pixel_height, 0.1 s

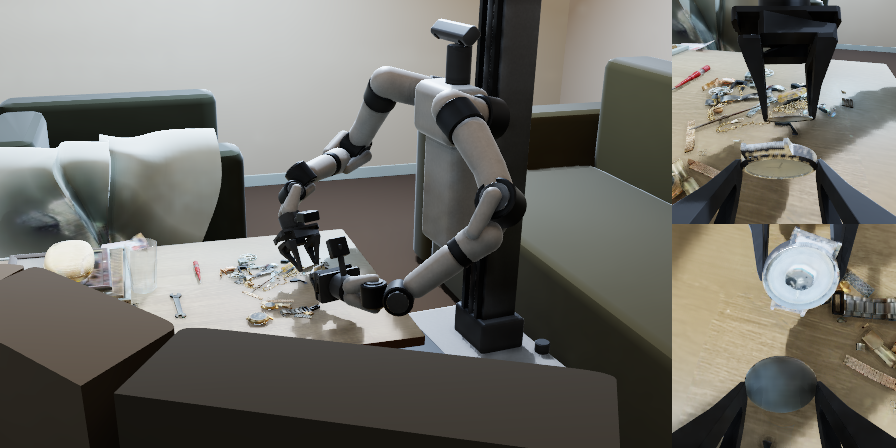R -67 752 1771, 36 74 -57, -85 1 -52, 43. L -32 744 1689, -47 13 87, 88 -1 47, 47. Camera 819, 0 34 94, 100 0 0

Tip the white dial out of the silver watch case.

R311275040513505508489 L331286060493506497480
